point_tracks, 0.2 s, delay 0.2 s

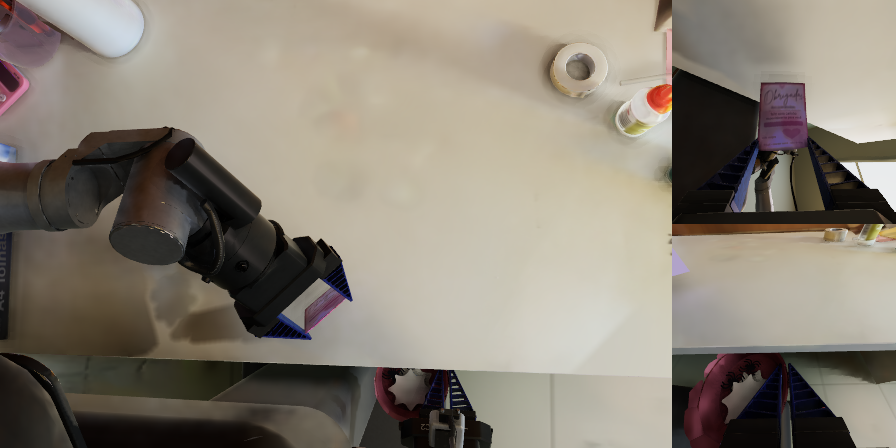R 161 216 862, 8 -80 59, 99 0 -15, 11. L -14 113 739, 52 49 70, 73 -69 -6, 70. Camera 842, -15 -7 -99
0: (448.3, 456.2, 0.791)
1: (435.1, 371.0, 0.864)
2: (456.9, 371.7, 0.859)
10: (268.0, 273.2, 0.654)
11: (351.1, 289.8, 0.736)
12: (299.5, 338.0, 0.741)

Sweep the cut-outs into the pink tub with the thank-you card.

0: (448.1, 456.5, 0.791)
1: (438.9, 371.3, 0.863)
2: (452.8, 371.8, 0.860)
10: (226.8, 235.3, 0.660)
11: (303.6, 263.7, 0.743)
12: (276.7, 291.7, 0.746)
